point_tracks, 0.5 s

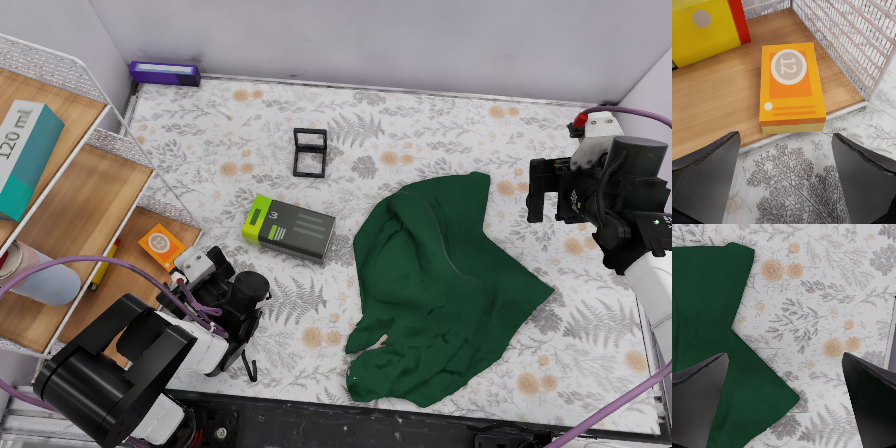R 373 -47 733, 5 -39 92, 99 -10 -10, 92. L -289 90 839, -73 -56 38, 68 -66 34, 77. Camera 854, 2 -39 -92
0: (594.9, 223.6, 0.623)
1: (525.1, 199.4, 0.739)
2: (594.8, 192.2, 0.728)
10: (224.6, 311.2, 0.793)
11: (204.4, 254.0, 0.855)
12: (164.0, 289.3, 0.822)

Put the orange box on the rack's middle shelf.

0: (594.9, 223.5, 0.623)
1: (525.1, 199.3, 0.739)
2: (594.9, 192.1, 0.728)
10: (219.0, 299.1, 0.809)
11: (197.7, 243.9, 0.868)
12: (159.2, 279.6, 0.838)
